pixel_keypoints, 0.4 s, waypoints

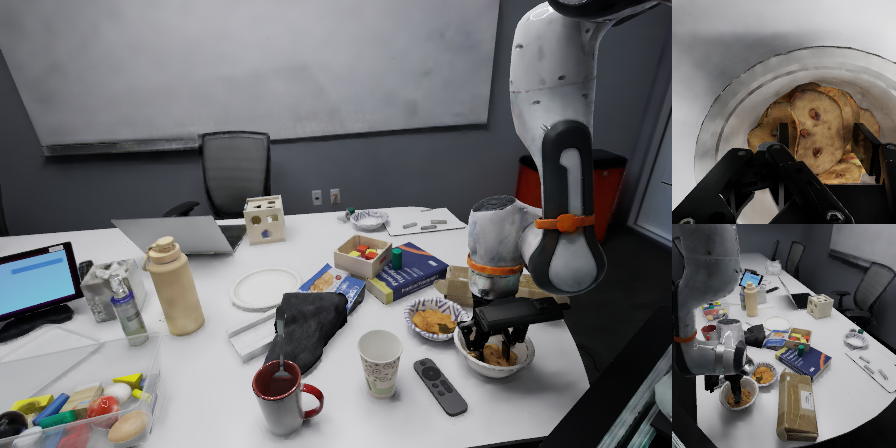R 329 279 739, 16 92 35, -99 16 1, 51. Camera 615, -7 -91 -42

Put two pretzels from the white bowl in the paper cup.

R656627499674694499637703499
